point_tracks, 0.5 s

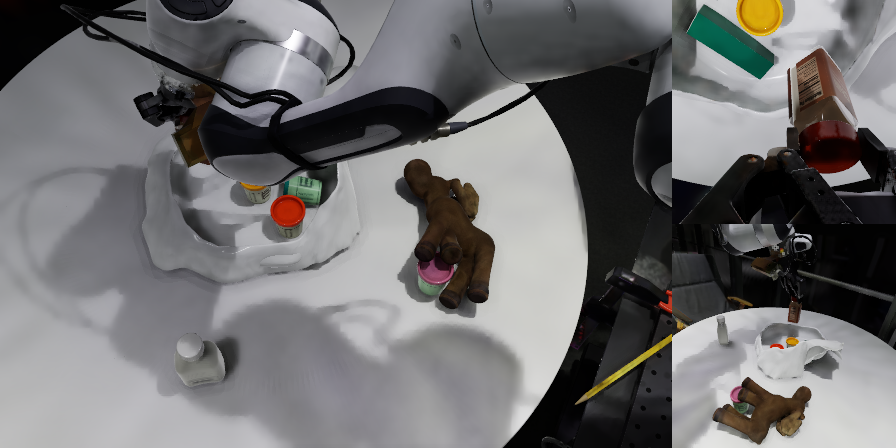R -188 -150 917, -21 15 97, -86 44 -25, 44. Camera 929, 0 -50 -87
0: (192.5, 76.3, 0.801)
1: (213.8, 99.2, 0.925)
2: (169.1, 118.8, 0.909)

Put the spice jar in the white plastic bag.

0: (203.6, 108.7, 0.891)
1: (209.4, 129.9, 1.010)
2: (194.2, 136.2, 1.004)
